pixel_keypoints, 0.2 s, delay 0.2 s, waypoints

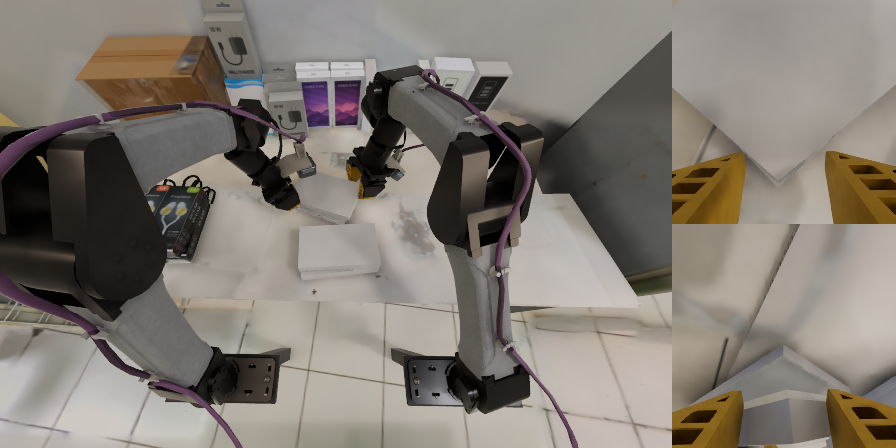R 57 -92 566, -31 61 73, 39 78 -49, 45. L -112 -72 566, 37 36 85, 42 75 -50, 43. Camera 525, -2 -43 -90

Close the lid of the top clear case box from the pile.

R542391519517438512527462520 L425418500461473497452445503
